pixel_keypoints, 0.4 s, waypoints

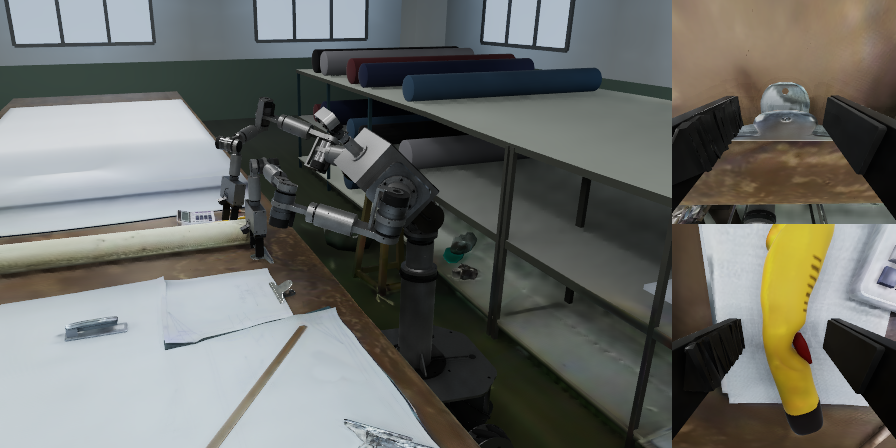R -419 -15 2327, -15 96 25, -51 -29 81, 72. L -277 87 2071, -1 94 35, -34 -33 88, 72. Base. Camera 825, 0 -94 -34

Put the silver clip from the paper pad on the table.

R396435494398484496390477492 L419473493418514493424528493 B500500500
